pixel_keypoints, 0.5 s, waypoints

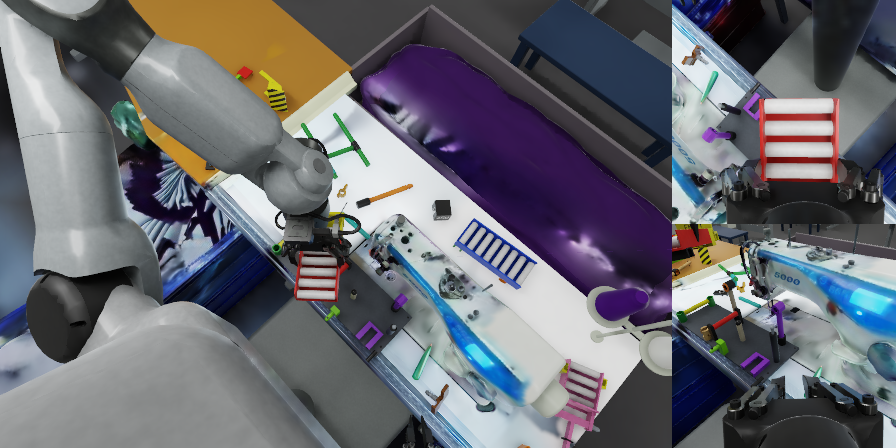R 155 379 848, 2 -55 84, 100 6 1, 22. L -33 82 871, 9 54 84, -99 -2 11, 80. Camera 1086, 0 -34 -94

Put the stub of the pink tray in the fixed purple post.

R586874533566797537591800535 L459506650454557621477539648
